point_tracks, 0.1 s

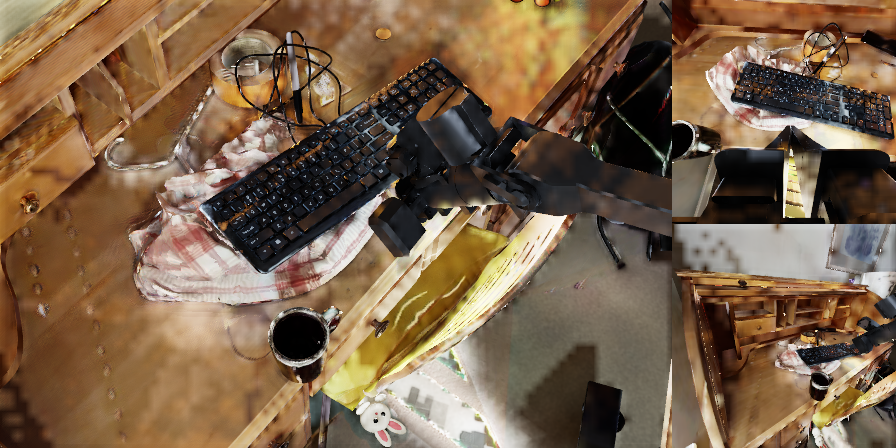R 75 -42 1063, -53 3 85, 60 -69 40, 0. Camera 1049, 0 -51 -86
0: (460.9, 182.1, 0.961)
1: (392.8, 195.0, 1.059)
2: (402.1, 183.9, 1.067)

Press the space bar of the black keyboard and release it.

0: (424.8, 183.0, 1.001)
1: (363.4, 197.7, 1.100)
2: (372.5, 187.0, 1.108)
